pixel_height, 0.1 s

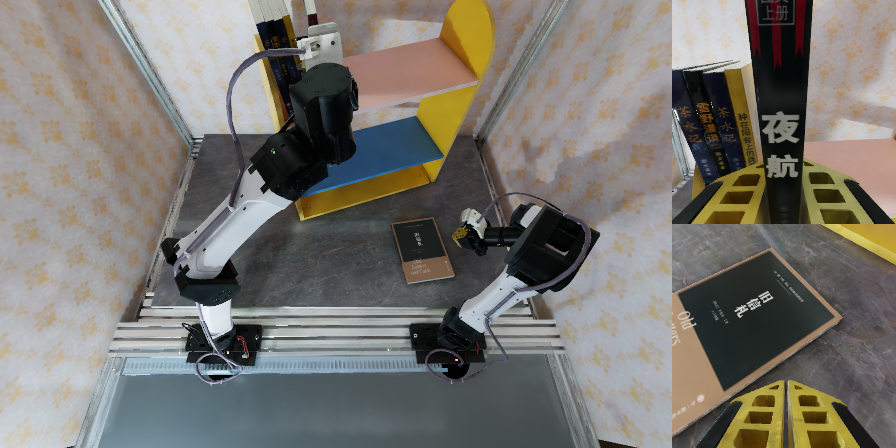R 374 802 398, -66 67 33, 45 0 89, 0. L -29 297 473, -15 -4 99, 98 -10 15, 13. Camera 854, 0 87 48, 100 0 0

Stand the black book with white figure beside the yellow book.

R456237051 L318071533497483503487
